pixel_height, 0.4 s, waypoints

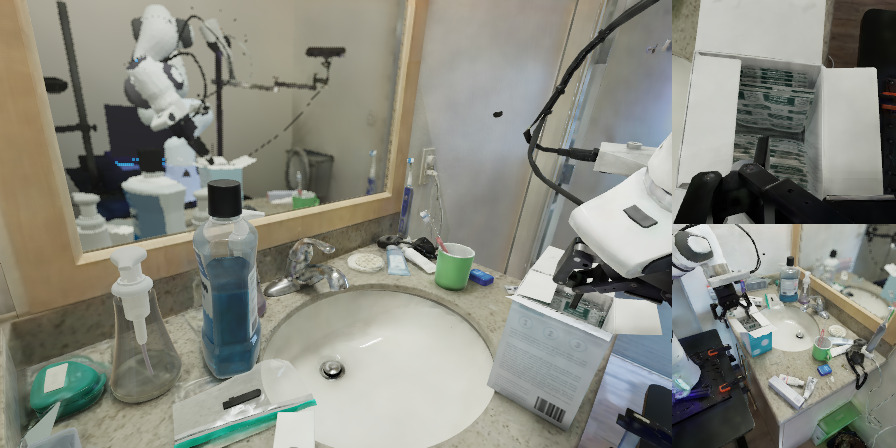R 346 211 320, 31 85 43, 80 2 -60, 88. Camera 366, 2 34 94, 100 -6 0

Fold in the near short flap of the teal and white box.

R604301170500503501500
